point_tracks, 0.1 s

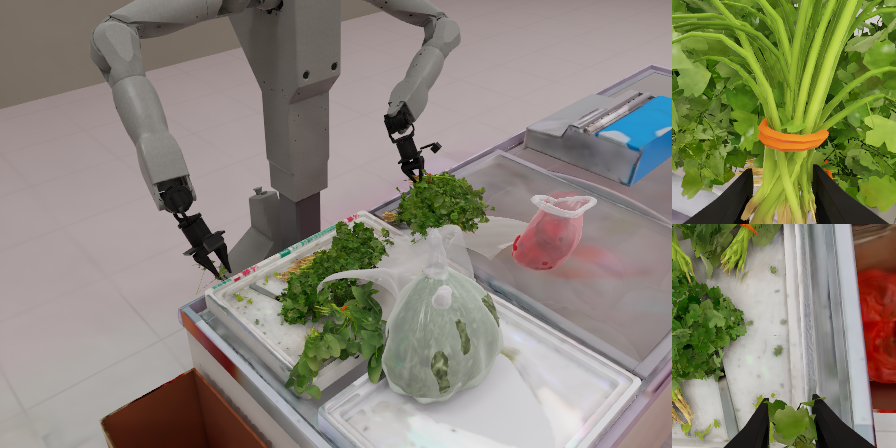R -278 119 1456, 50 84 21, -74 54 -40, 27. L 273 -138 1931, 37 91 18, -29 30 -91, 36. Base. Camera 1082, 0 -83 -56
0: (196.5, 231.5, 1.430)
1: (231.0, 266.8, 1.465)
2: (215.4, 277.8, 1.446)
10: (406.6, 147.4, 1.910)
11: (418.1, 183.8, 1.906)
12: (420.9, 179.7, 1.957)
base: (0.000, 0.000, 0.000)

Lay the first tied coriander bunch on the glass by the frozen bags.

0: (189.5, 236.7, 1.418)
1: (222.9, 274.2, 1.446)
2: (207.0, 284.2, 1.429)
10: (408.3, 143.7, 1.902)
11: (419.5, 180.1, 1.900)
12: (422.2, 176.6, 1.946)
base: (0.000, 0.000, 0.001)
